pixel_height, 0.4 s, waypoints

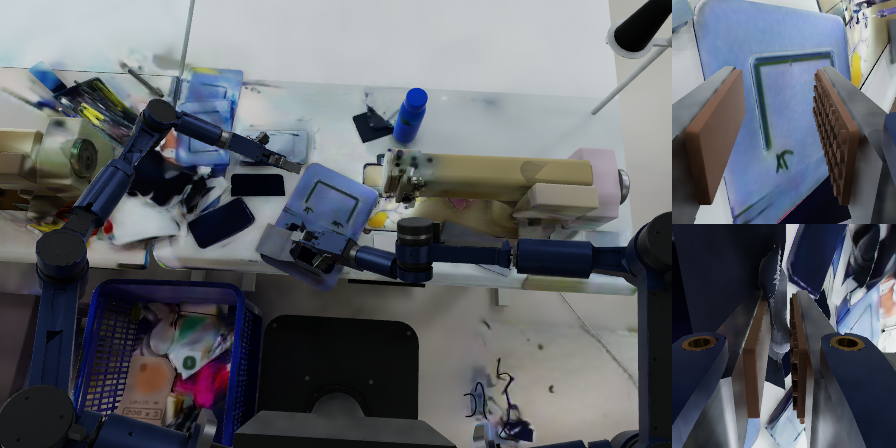R -80 1054 251, -68 65 34, -58 -76 29, 8. L -106 1101 442, 80 59 -14, 50 -76 -41, 29. Camera 1174, 0 97 26, 100 0 0

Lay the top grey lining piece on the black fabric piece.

R325256067496500492495 L292168073500500500501
